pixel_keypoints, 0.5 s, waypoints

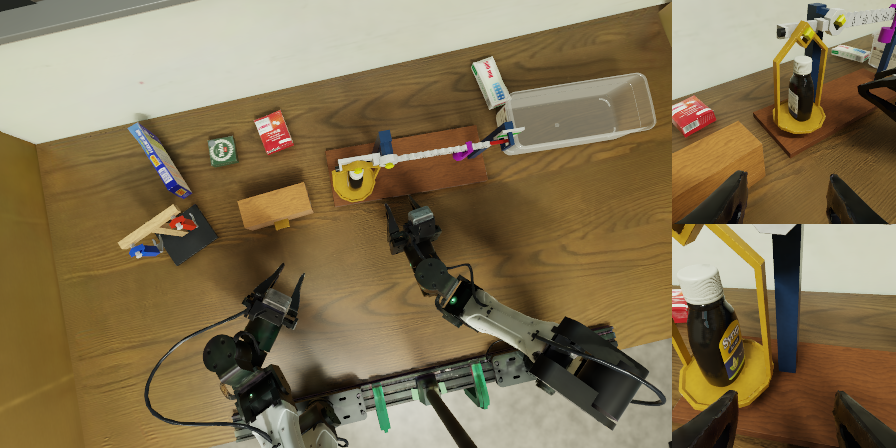R 135 -38 816, -32 -89 33, 95 -32 5, 48. L -85 95 735, 42 -86 29, 90 42 -4, 36. Camera 935, -1 -9 -100

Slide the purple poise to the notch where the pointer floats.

R636530477604451465633441465 L426662500470585500442564500
